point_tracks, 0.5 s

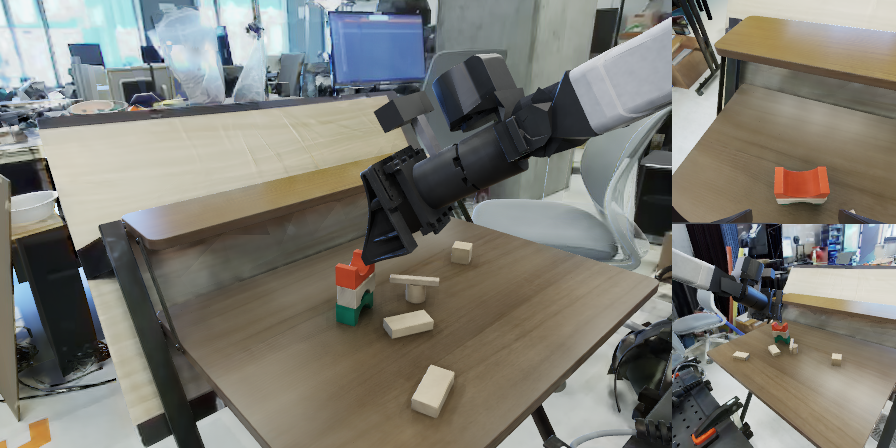R 61 27 566, -71 35 60, 51 -33 79, 74. Camera 353, -3 -93 -36
0: (470.3, 210.2, 0.494)
1: (367.8, 260.9, 0.529)
2: (399.6, 232.8, 0.603)

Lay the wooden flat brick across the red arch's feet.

0: (486.7, 246.2, 0.460)
1: (382.2, 279.2, 0.530)
2: (434.5, 256.2, 0.584)
